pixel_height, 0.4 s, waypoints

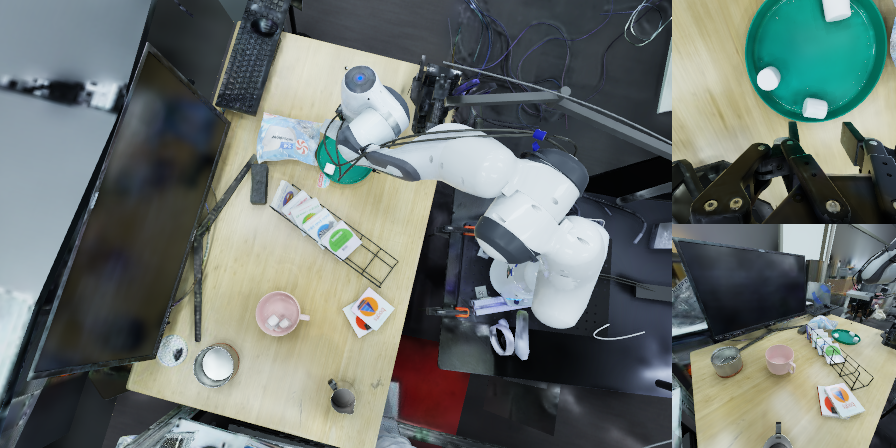R 70 1271 444, 4 100 1, -84 3 53, 43. Camera 1406, 0 99 13, 100 0 0

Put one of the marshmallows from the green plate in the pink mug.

R354137041500500505499
